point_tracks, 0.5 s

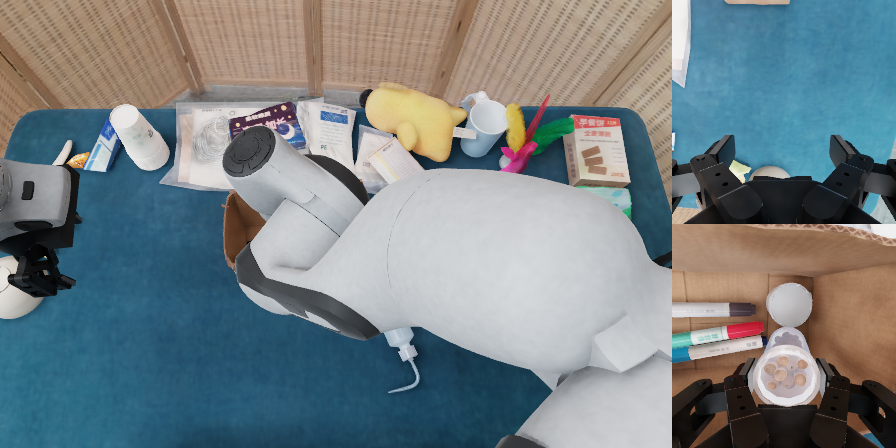R -15 34 808, 25 35 90, 96 -20 -19, 53. L -371 38 642, 1 35 94, 10 93 -35, 85. Camera 872, 1 -36 -93
0: (306.1, 218.4, 0.700)
1: (307.8, 247.3, 0.815)
2: (347.4, 239.3, 0.801)
10: (13.1, 219.7, 0.530)
11: (66.2, 287.8, 0.623)
12: (73.7, 216.2, 0.660)

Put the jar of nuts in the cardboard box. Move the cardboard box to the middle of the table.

0: (308.5, 219.6, 0.701)
1: (321.2, 243.9, 0.813)
2: (339.0, 240.5, 0.806)
10: (2.9, 219.3, 0.530)
11: (55.0, 288.2, 0.623)
12: (64.2, 216.7, 0.661)
